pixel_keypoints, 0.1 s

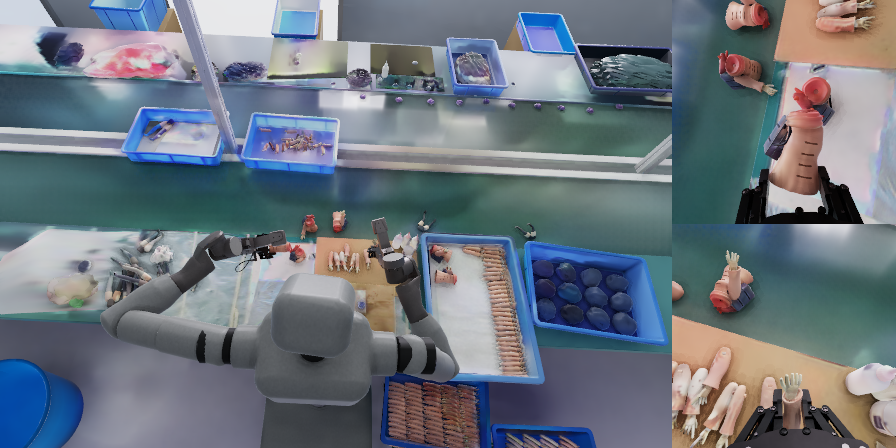R 150 89 1397, -15 -19 97, 97 -21 11, 17. L -238 83 1356, 39 7 92, 20 97 -16, 48. Camera 1328, 2 -49 -87

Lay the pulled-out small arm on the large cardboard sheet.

R551558510541545511546544509 L413537510432544513429534509
